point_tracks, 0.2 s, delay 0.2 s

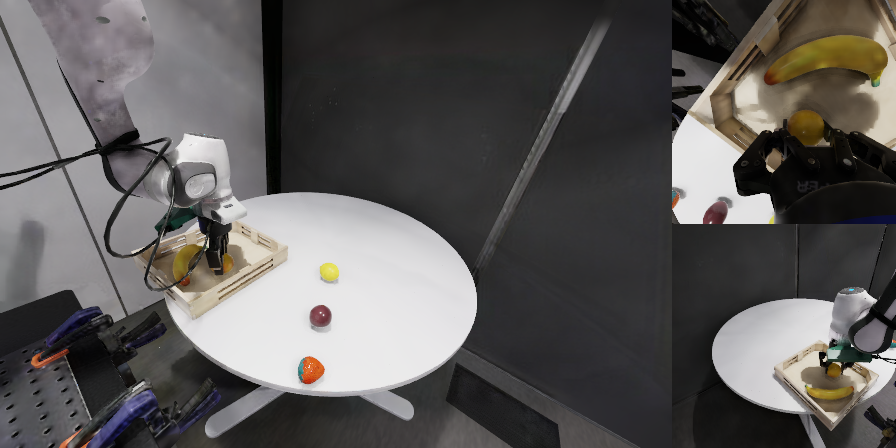R -320 114 665, -12 88 47, -20 -48 85, 54. Camera 476, 11 -88 -47
0: (216.4, 227.6, 0.609)
1: (218.3, 273.8, 0.633)
2: (223.9, 257.0, 0.696)

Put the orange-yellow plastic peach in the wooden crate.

0: (216.4, 227.2, 0.609)
1: (217.4, 277.1, 0.621)
2: (225.1, 253.6, 0.710)
